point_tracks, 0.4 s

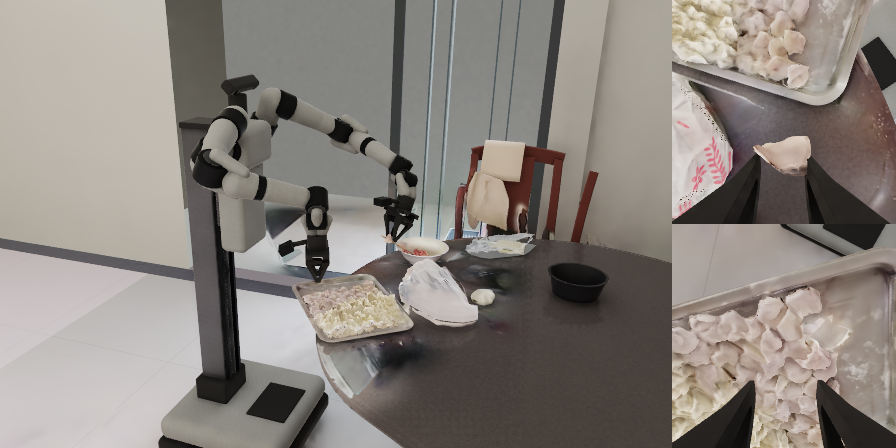R -53 149 1717, 1 92 39, -5 -39 92, 38. L 175 42 1852, -34 94 -4, -58 -18 79, 28. Camera 820, 0 -94 -34
0: (316.9, 237.7, 1.671)
1: (318.0, 280.4, 1.690)
2: (317.5, 270.9, 1.744)
10: (405.2, 201.4, 1.857)
11: (387.2, 236.0, 1.871)
12: (397.2, 239.1, 1.833)

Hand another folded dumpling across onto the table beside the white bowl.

0: (315.1, 244.0, 1.691)
1: (316.1, 286.8, 1.705)
2: (314.6, 277.9, 1.760)
10: (405.5, 201.6, 1.850)
11: (388.8, 236.5, 1.873)
12: (397.8, 239.8, 1.835)
